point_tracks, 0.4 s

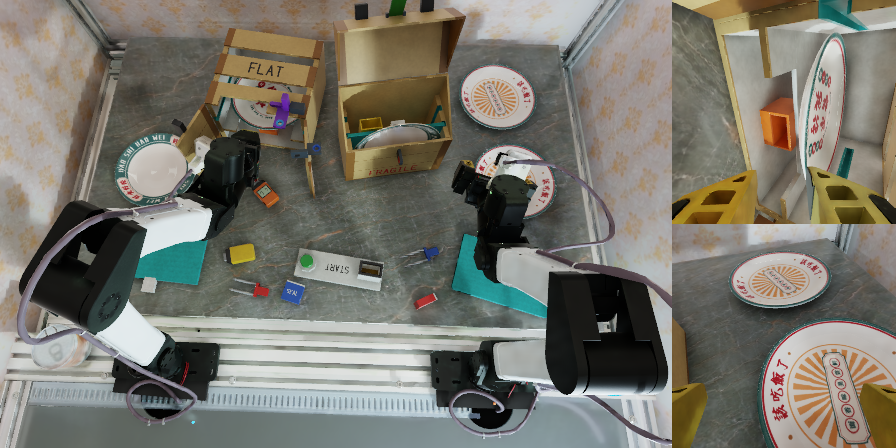R 320 -105 840, 25 -67 70, 95 30 -5, 94. L -179 -168 873, 12 -65 75, 14 -73 -66, 30. Camera 844, -1 -32 -95
0: (493.4, 211.2, 0.757)
1: (465.3, 165.0, 0.843)
2: (519.5, 181.0, 0.837)
10: (234.8, 177.0, 0.783)
11: (251.9, 134.7, 0.857)
12: (251.7, 154.8, 0.890)

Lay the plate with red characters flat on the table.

0: (493.3, 211.2, 0.757)
1: (465.3, 164.9, 0.843)
2: (519.6, 181.0, 0.837)
10: (235.3, 174.6, 0.782)
11: (253.6, 129.8, 0.848)
12: (255.0, 149.1, 0.883)
